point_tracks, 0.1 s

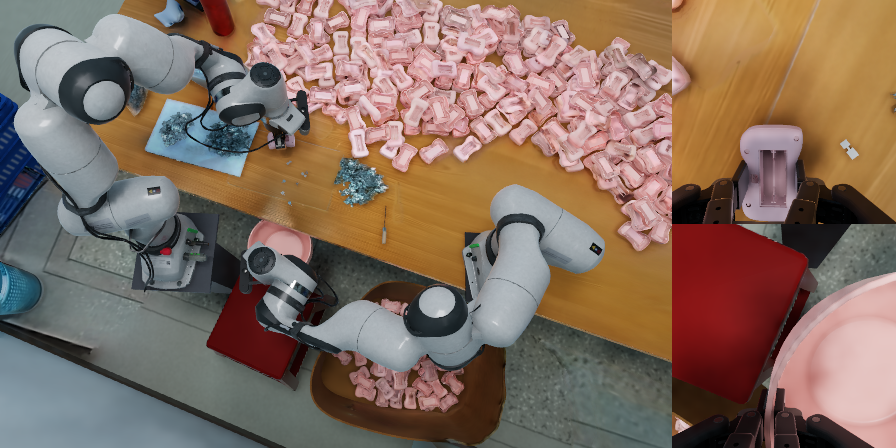R -175 170 1397, 0 24 97, 0 -97 24, 9. L -168 -262 1363, -1 24 97, 12 96 -23, 42. Camera 1293, 0 -24 -97
0: (275.2, 273.2, 1.281)
1: (280.1, 282.6, 1.394)
2: (280.4, 273.6, 1.401)
10: (276.5, 120.6, 1.246)
11: (282.2, 148.0, 1.356)
12: (280.3, 129.3, 1.370)

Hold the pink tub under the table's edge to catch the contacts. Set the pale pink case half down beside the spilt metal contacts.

0: (274.7, 273.6, 1.281)
1: (279.7, 281.7, 1.395)
2: (279.9, 275.3, 1.400)
10: (276.5, 120.8, 1.246)
11: (281.8, 142.3, 1.360)
12: (281.1, 135.6, 1.365)
